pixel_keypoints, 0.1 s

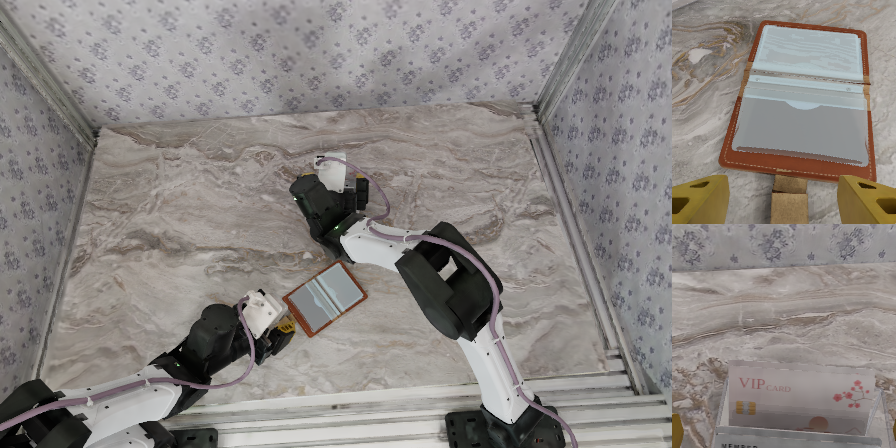R -2 -99 982, 10 -61 79, 100 4 -9, 92. L -107 178 878, 61 -25 75, 69 64 -35, 46. Camera 913, -2 -47 -88

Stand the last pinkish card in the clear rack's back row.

R492492414471434421529440421 L376692454440673461416632465
